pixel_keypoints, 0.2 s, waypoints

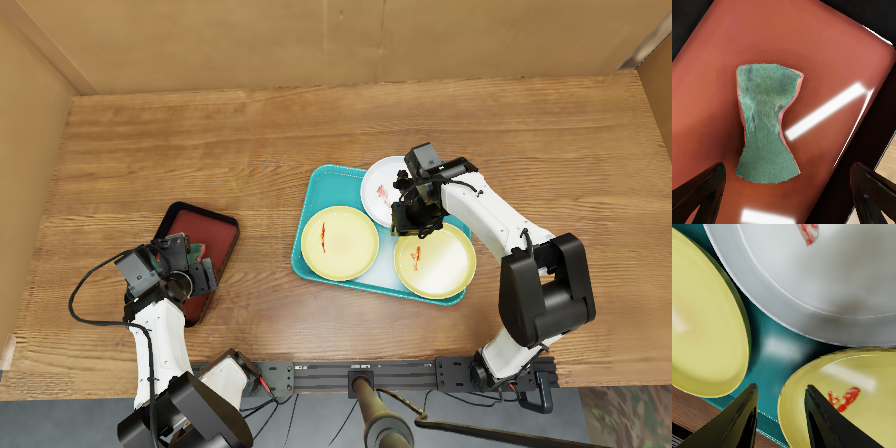R 144 17 860, -28 40 87, 95 -4 32, 27. L -316 107 856, -5 -15 99, 97 -23 1, 76. Camera 891, -4 -33 -94

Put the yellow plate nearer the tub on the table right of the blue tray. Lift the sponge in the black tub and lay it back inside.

R586470496551506496567503495 L335592492373560494334574492
